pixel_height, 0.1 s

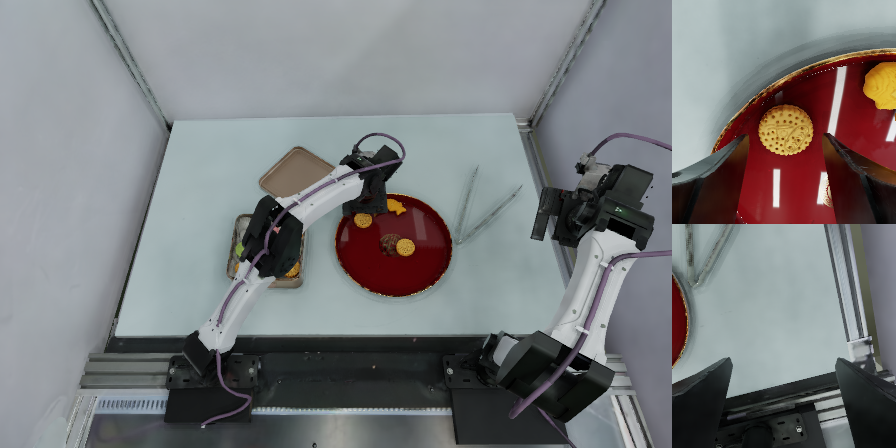R 427 738 397, 15 82 55, 96 0 -27, 85. L 43 925 580, -2 91 40, 100 1 5, 60. Camera 967, -3 86 51, 100 3 0

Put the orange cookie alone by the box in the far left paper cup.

R559236229500500500500 L363216024500500500500
